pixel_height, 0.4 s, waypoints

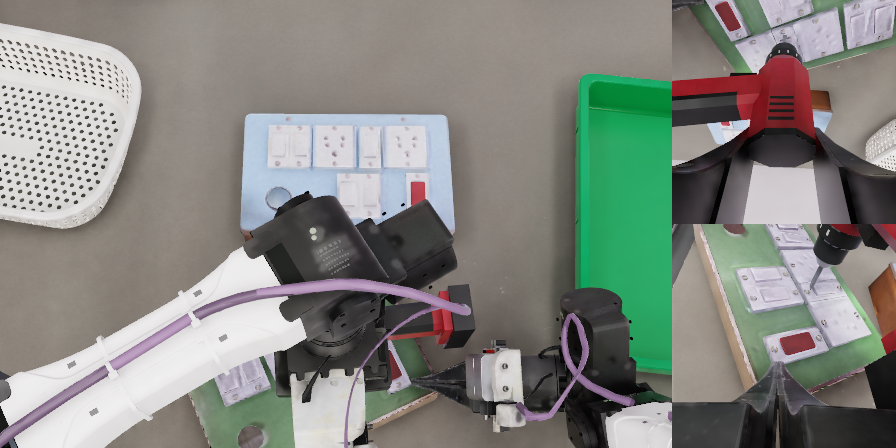R 109 900 200, -98 20 4, -2 -28 96, 0. L 6 762 232, 1 100 2, -100 2 -9, 44. Camera 962, 2 92 39, 100 -2 0

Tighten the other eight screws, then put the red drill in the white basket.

R429391043491506493500 L301299228502454491456
